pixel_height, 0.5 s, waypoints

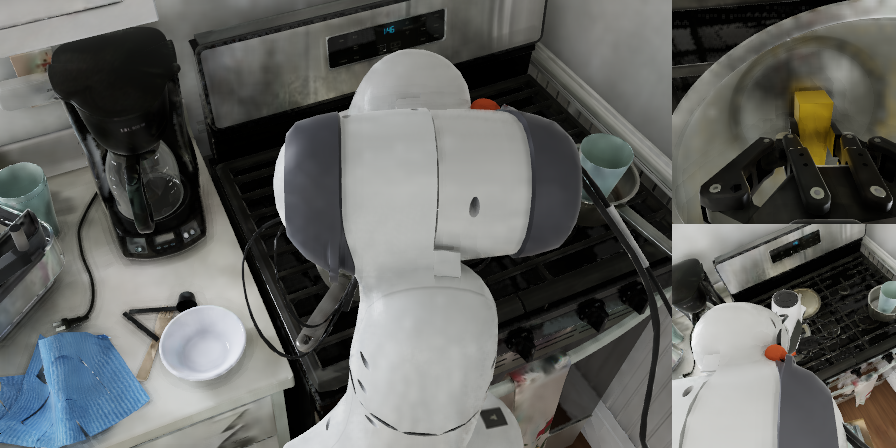R 42 908 716, -12 99 11, -95 -8 -32, 31. Camera 969, -1 76 66, 100 1 0

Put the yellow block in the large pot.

R365255063500500500470
